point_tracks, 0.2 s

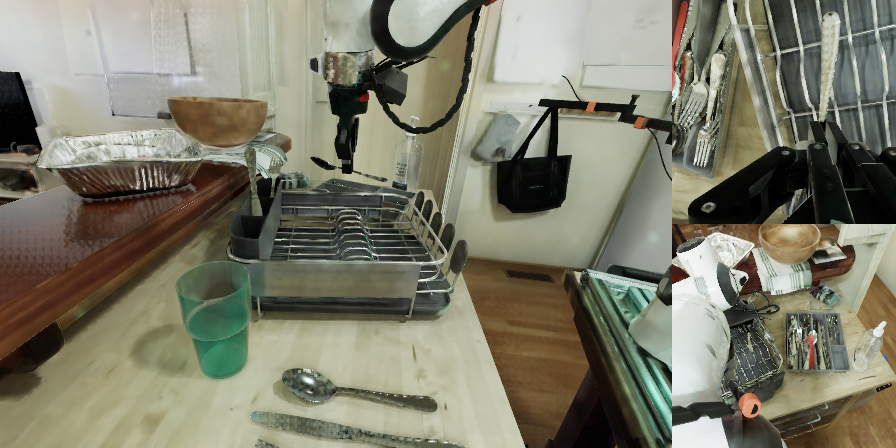R 24 -118 665, 2 79 61, -20 60 -77, 5. Camera 374, 4 -91 -42
0: (347.9, 107.3, 0.592)
1: (348.9, 163.5, 0.675)
2: (346.8, 169.3, 0.655)

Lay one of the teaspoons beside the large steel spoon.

0: (357.4, 112.1, 0.513)
1: (359.3, 174.5, 0.597)
2: (357.7, 180.3, 0.582)
